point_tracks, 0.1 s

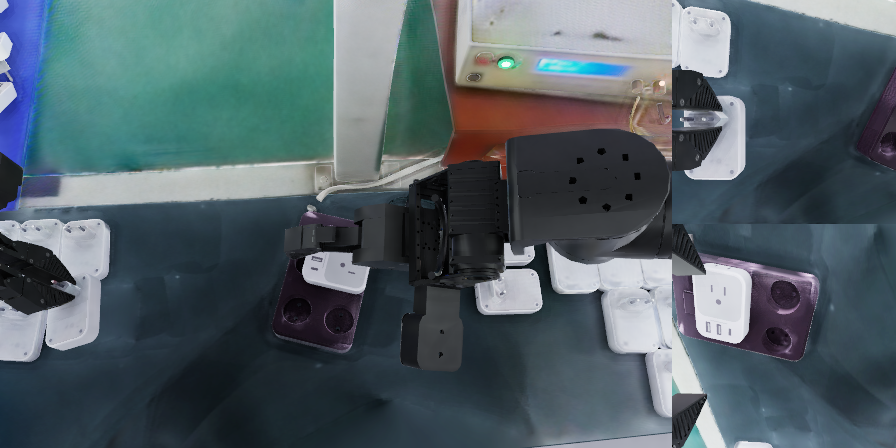R -7 37 672, -46 15 88, -89 -13 -44, 103. L -330 78 651, 31 43 85, 16 86 -49, 14. Camera 757, 0 -32 -95
0: (382.2, 242.4, 0.567)
1: (373.0, 259.6, 0.699)
2: (283.5, 248.5, 0.645)
10: (-30.8, 251.0, 0.549)
11: (56.9, 303.2, 0.643)
12: (59.6, 276.8, 0.659)

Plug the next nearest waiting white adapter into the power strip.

0: (385.8, 245.8, 0.566)
1: (368.9, 259.9, 0.699)
2: (282.0, 250.8, 0.637)
10: (-25.7, 244.3, 0.550)
11: (67.3, 292.1, 0.643)
12: (68.7, 277.0, 0.654)
